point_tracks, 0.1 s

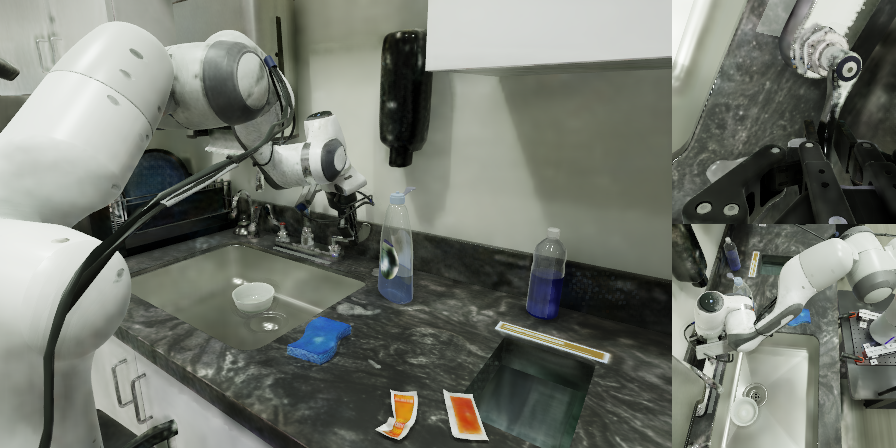R 47 42 1127, 24 84 49, 19 -54 82, 20. Camera 422, -1 -96 -28
0: (342.9, 201.1, 1.068)
1: (352.2, 243.9, 1.111)
2: (354.5, 235.5, 1.143)

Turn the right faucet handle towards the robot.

0: (344.6, 200.4, 1.078)
1: (352.7, 243.3, 1.121)
2: (354.8, 233.6, 1.158)
